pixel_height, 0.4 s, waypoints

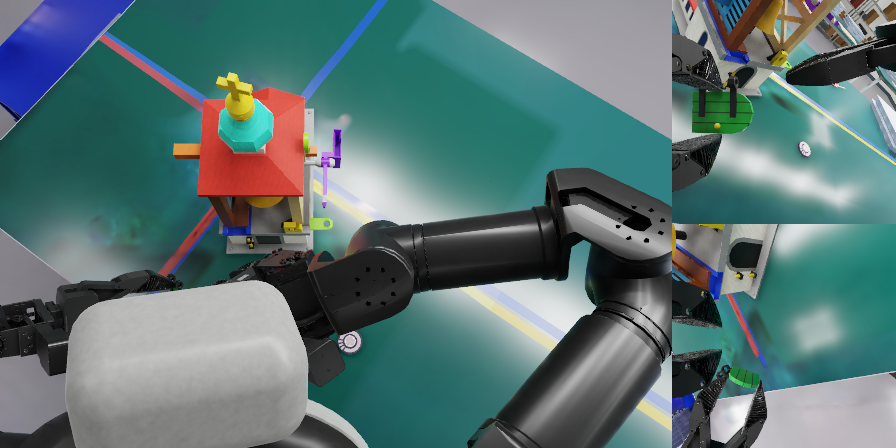R -161 943 198, -51 83 22, -76 -31 -57, 21. L -253 997 179, 84 49 25, -5 52 -86, 43. Camera 1114, 0 96 29, 100 0 0

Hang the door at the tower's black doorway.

R227281171500500500499 L190292112487474482457
